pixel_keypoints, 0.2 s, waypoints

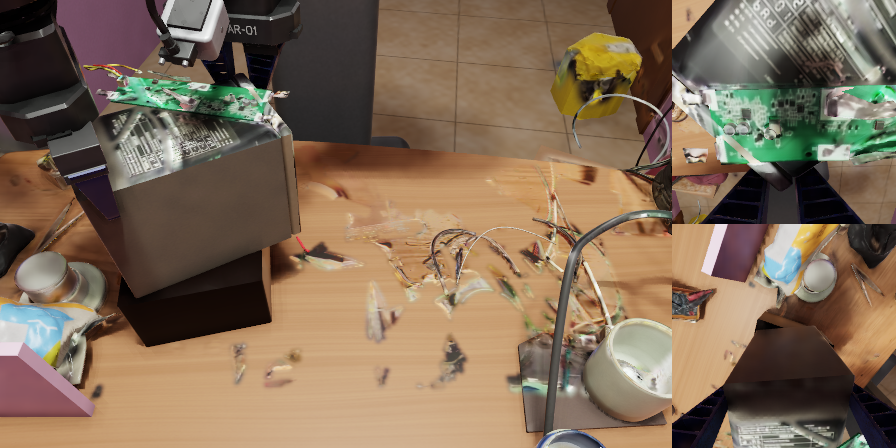R -209 -45 423, -5 66 75, -49 -67 55, 103. L -94 -125 509, -1 73 68, -98 -13 12, 22. Camera 516, -1 -63 -77

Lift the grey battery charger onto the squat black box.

R203230499275487508246367493 L396142505379315507445325501
